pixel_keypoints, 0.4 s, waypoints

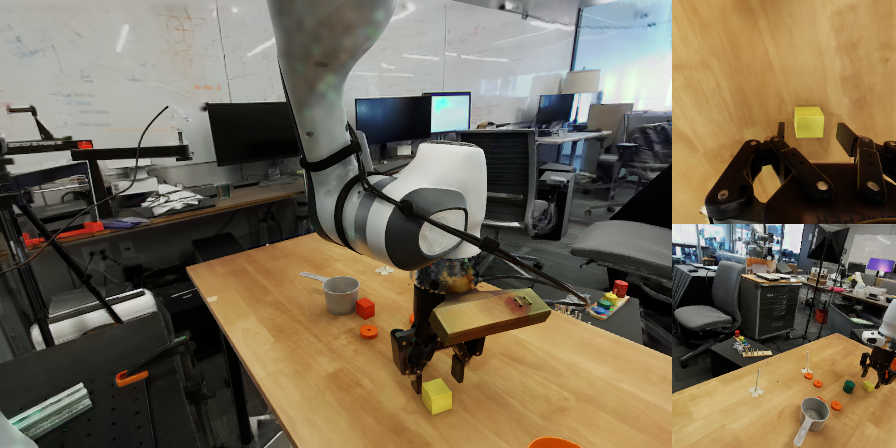R 151 234 495, 5 95 30, -96 13 -24, 66. Camera 425, -5 -95 -31

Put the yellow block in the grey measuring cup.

R604641500624734500576755501
